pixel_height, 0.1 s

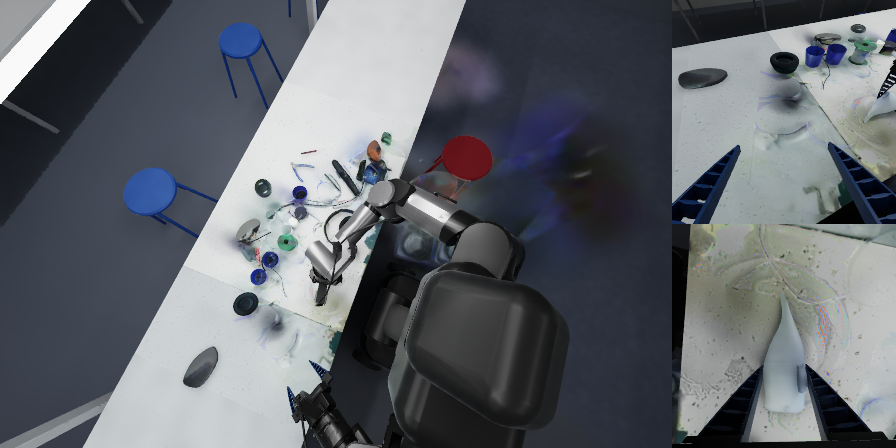R -42 1028 25, -3 98 -19, -99 0 15, 48. L -117 916 -291, -62 56 55, 66 -1 75, 101. Camera 1053, 0 97 24, 100 0 0

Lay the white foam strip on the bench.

R326279019500500500497
